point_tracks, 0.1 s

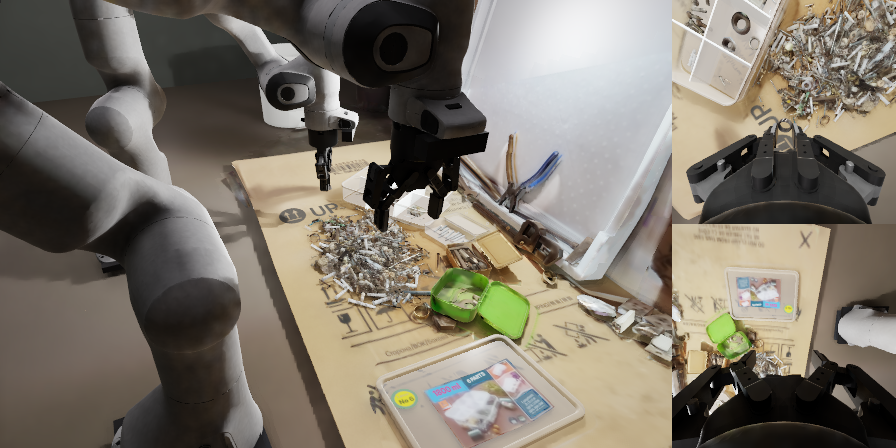R 108 -7 666, -3 85 52, -90 21 -39, 85. L -29 -112 1188, 2 85 52, -13 52 -85, 22. Camera 647, 0 -85 -53
0: (418.2, 143.3, 0.604)
1: (436.9, 212.6, 0.686)
2: (377.9, 226.8, 0.646)
10: (323.2, 138.8, 1.126)
11: (323.8, 185.2, 1.171)
12: (326.1, 178.3, 1.206)

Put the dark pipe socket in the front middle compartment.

10: (340.1, 133.6, 1.147)
11: (338.8, 177.5, 1.202)
12: (340.5, 174.3, 1.219)
